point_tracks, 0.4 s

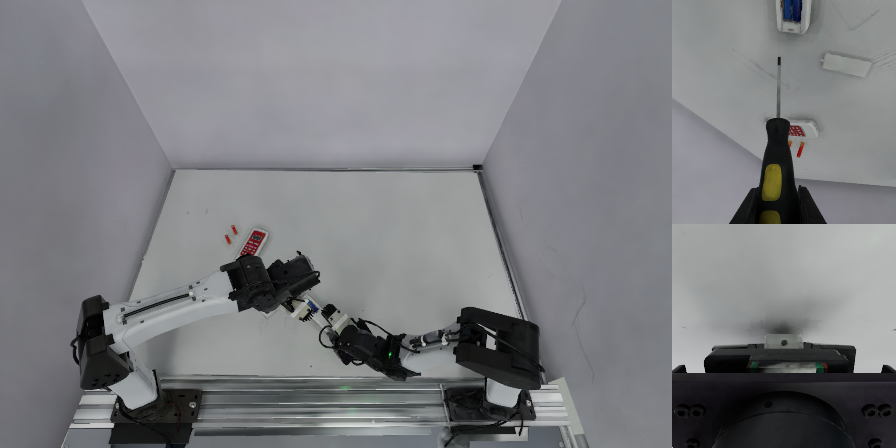R -1 284 944, -54 -8 84, -70 60 -39, 35. L -140 133 832, -8 0 100, -68 73 -5, 24. Camera 964, 0 -56 -83
0: (362.5, 347.1, 0.843)
1: (342.6, 323.0, 0.954)
2: (328.2, 337.9, 0.933)
10: (270.9, 289.4, 0.712)
11: (270.0, 287.2, 0.831)
12: (282.9, 273.3, 0.833)

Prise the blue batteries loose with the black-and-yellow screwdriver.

0: (361.6, 346.1, 0.838)
1: (336.0, 326.3, 0.940)
2: (330.8, 331.7, 0.932)
10: (270.9, 289.5, 0.712)
11: (273.5, 283.4, 0.831)
12: (279.3, 277.1, 0.833)
